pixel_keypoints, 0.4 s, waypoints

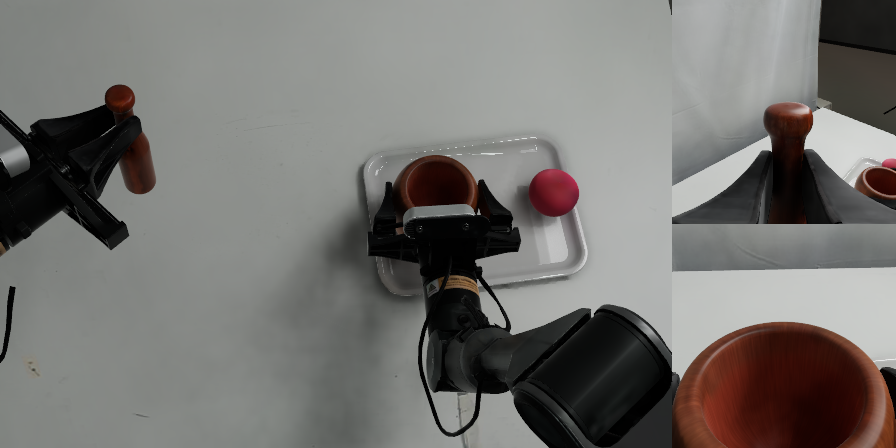R 115 -35 958, -3 -76 65, 100 -3 2, 100. L -185 -85 709, 68 -62 40, 73 63 -26, 17. Camera 973, 0 -37 -93

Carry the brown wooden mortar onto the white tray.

R615586475549459477655454476 L241443527363341526350318520
